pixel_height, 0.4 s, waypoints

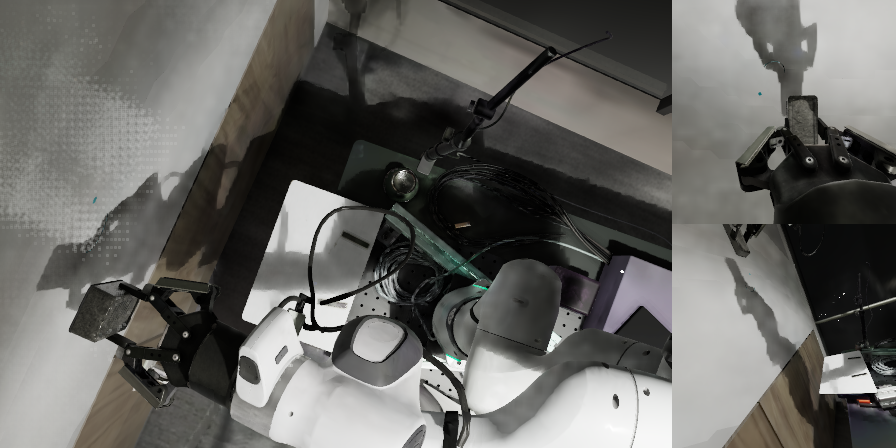R -231 814 -59, -88 28 38, -40 0 -92, 50. Camera 1545, 0 100 5, 100 0 0

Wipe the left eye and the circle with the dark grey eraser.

R133350712500501500459
